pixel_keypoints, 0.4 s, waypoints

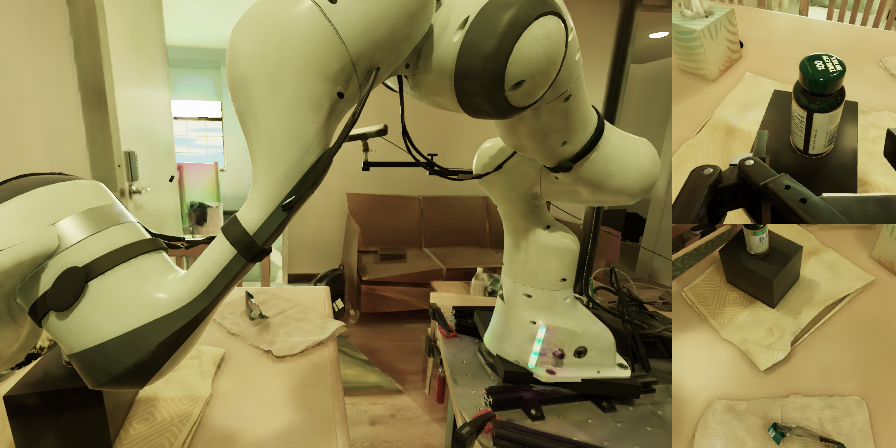R -380 140 467, -41 26 87, 89 -9 44, 81. Camera 460, 2 -98 -22

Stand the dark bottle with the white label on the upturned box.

R192653493175666493271641497
